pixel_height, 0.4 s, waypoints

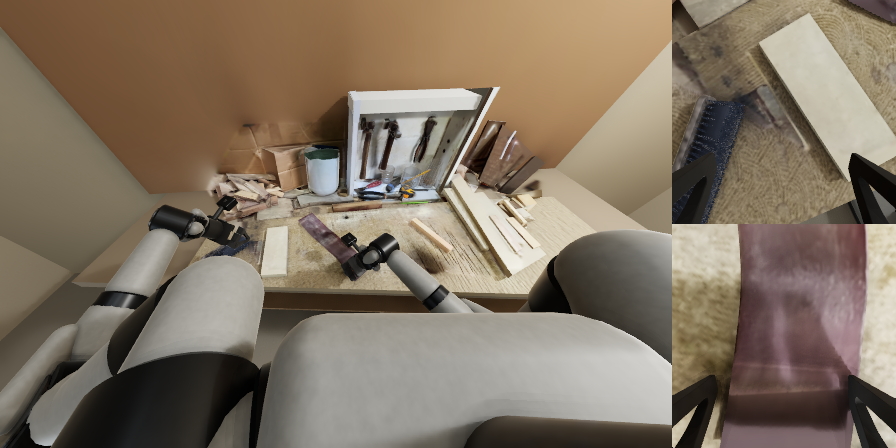R 68 631 384, -25 91 31, 78 0 62, 89. L -346 490 423, 22 84 49, 91 1 -41, 89. Base. Camera 646, -1 72 70, 100 1 0

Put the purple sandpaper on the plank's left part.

R354264042499499501501 L237235156500500500499 B500500500
